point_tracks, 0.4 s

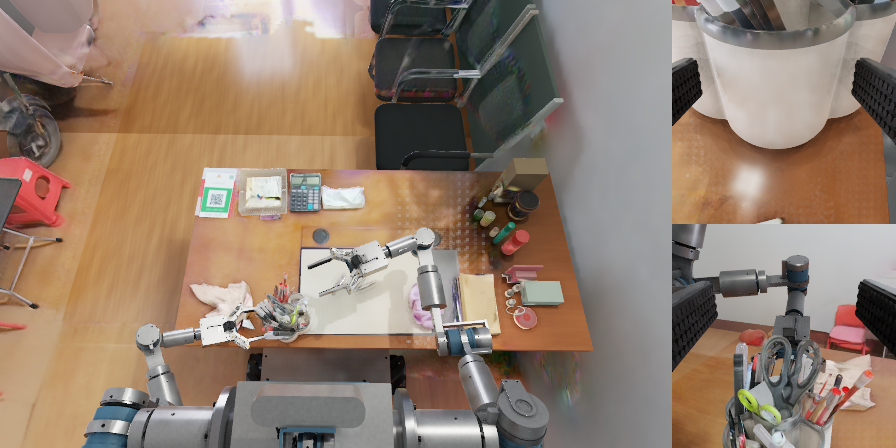R -62 163 1127, -92 35 -17, -39 -83 39, 79. L -220 319 1299, 91 -8 41, 26 88 -40, 84. Camera 1365, 0 -41 -91
0: (352.8, 265.7, 1.148)
1: (320.7, 296.8, 1.108)
2: (308.0, 265.8, 1.147)
10: (231.8, 328.1, 1.249)
11: (272.0, 337.0, 1.278)
12: (266.0, 306.1, 1.319)

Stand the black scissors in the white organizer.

0: (352.6, 266.4, 1.150)
1: (320.7, 297.9, 1.110)
2: (307.9, 266.5, 1.150)
10: (228.2, 328.4, 1.242)
11: (268.8, 338.1, 1.270)
12: (262.7, 305.6, 1.313)
